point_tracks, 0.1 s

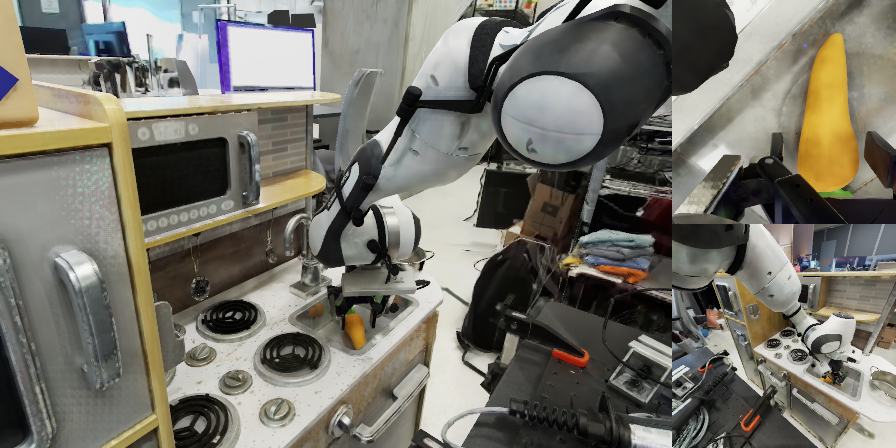R 46 215 876, -6 89 44, -98 2 -17, 58. Camera 552, 4 -93 -37
0: (362.3, 277.7, 0.822)
1: (375.0, 323.3, 0.882)
2: (339.4, 325.5, 0.869)

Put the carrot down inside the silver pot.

0: (360.0, 281.3, 0.830)
1: (373.0, 325.5, 0.892)
2: (337.7, 328.1, 0.878)
